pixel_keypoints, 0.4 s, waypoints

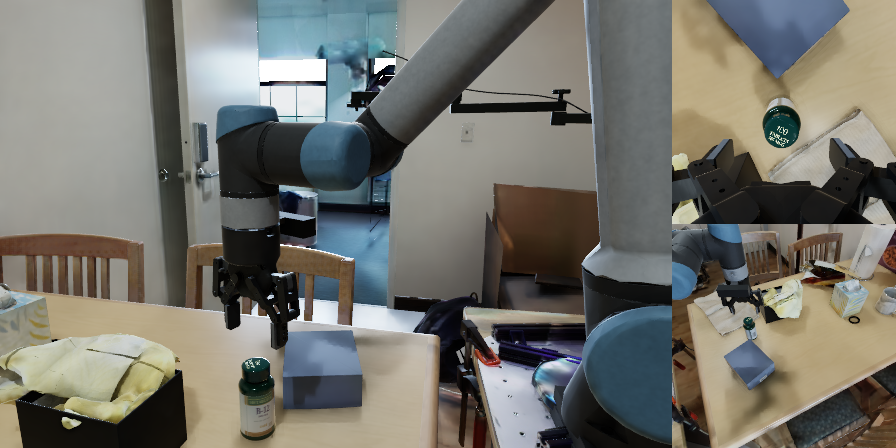R -112 150 634, 0 97 22, 79 14 -60, 85. Camera 443, 1 -97 -22

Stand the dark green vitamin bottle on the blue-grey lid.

R419624531400727521444760538
